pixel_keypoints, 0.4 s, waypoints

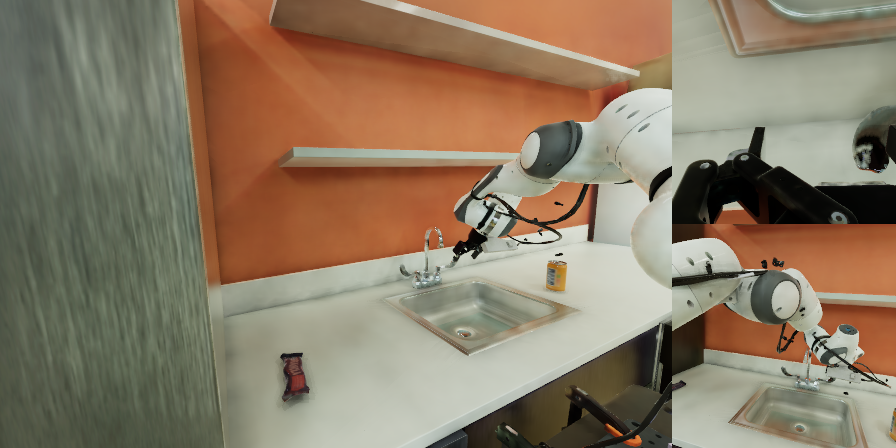R 529 145 1123, -14 74 65, -95 7 -29, 84. Camera 407, -4 -99 -14

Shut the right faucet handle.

R641522500636550499618554501
